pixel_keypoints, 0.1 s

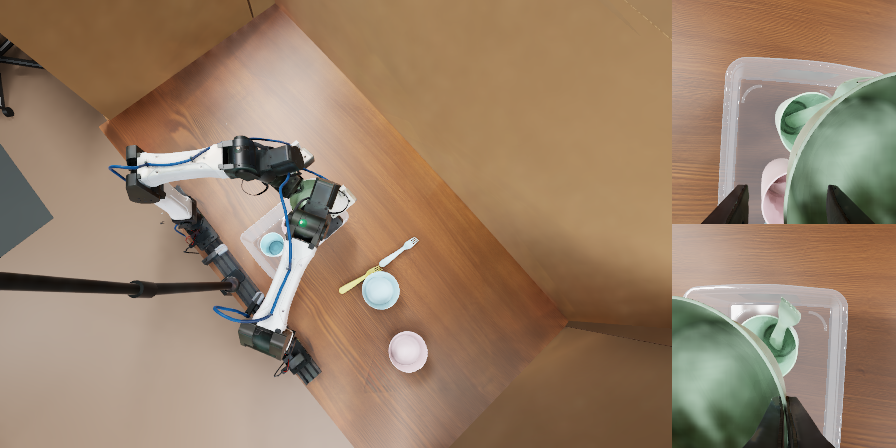R -29 -31 963, 12 -15 98, 65 76 4, 3. L -112 -110 977, 37 11 92, 70 62 -35, 36. Camera 1168, 0 -22 -98

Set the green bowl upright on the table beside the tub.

R482493500488481500491486500 L437427501466450502455434499
